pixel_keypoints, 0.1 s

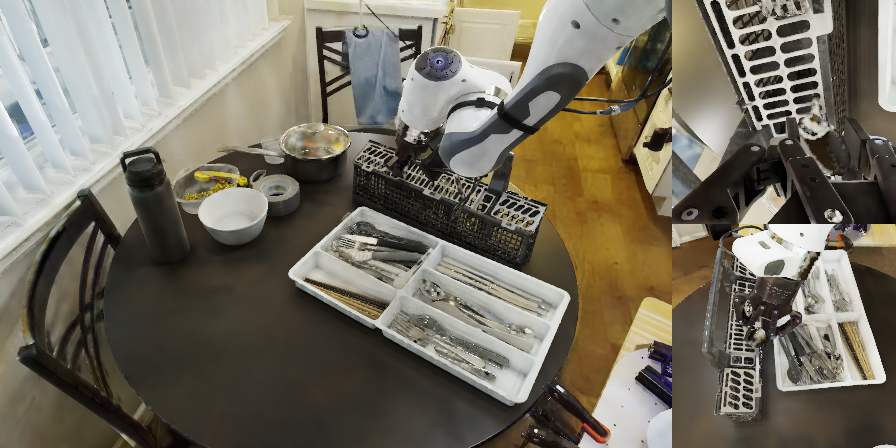R 154 -130 1031, -1 35 94, -74 63 -24, 38. Camera 742, -1 -76 -64

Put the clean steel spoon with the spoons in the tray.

R577350475571390473565398482
